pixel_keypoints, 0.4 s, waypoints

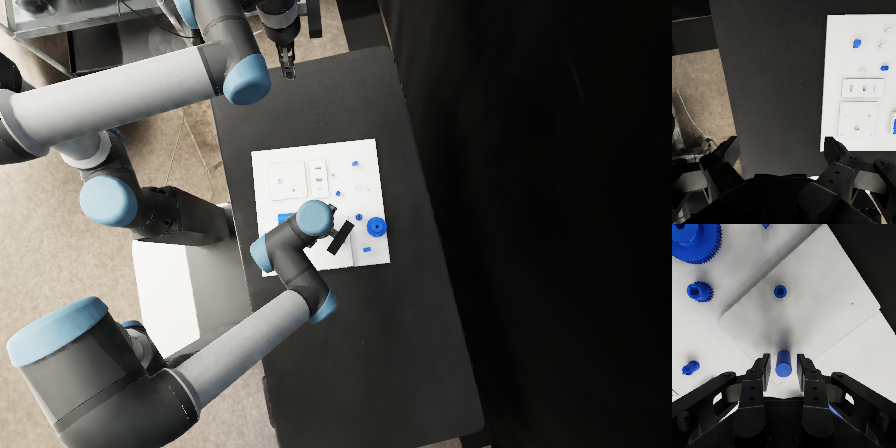R -42 12 1029, 0 9 100, -55 83 -7, 28. L -108 -384 821, 0 9 100, 10 99 -9, 85. Camera 1081, 0 -10 -100

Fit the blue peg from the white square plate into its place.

R483500501487502500484510502 L446201500455284500452220500
